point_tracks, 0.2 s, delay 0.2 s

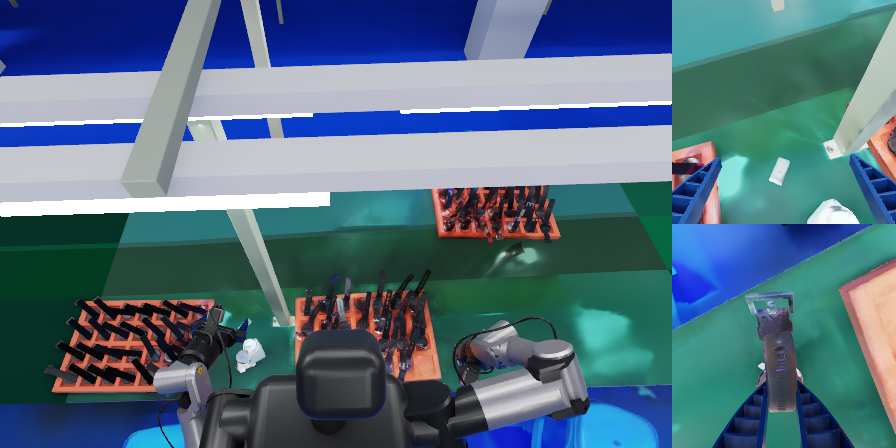R 444 474 1287, 2 54 84, -91 -33 23, 19. L -342 303 1216, 19 -33 92, 97 21 -13, 102. Camera 1409, -2 -55 -84
0: (476.0, 353.6, 1.187)
1: (471.4, 364.9, 1.283)
2: (460.0, 360.1, 1.292)
10: (211.9, 340.8, 1.105)
11: (248.1, 322.4, 1.208)
12: (212.7, 313.3, 1.223)

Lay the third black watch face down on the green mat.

0: (476.3, 354.5, 1.197)
1: (475.4, 367.5, 1.289)
2: (456.9, 359.9, 1.304)
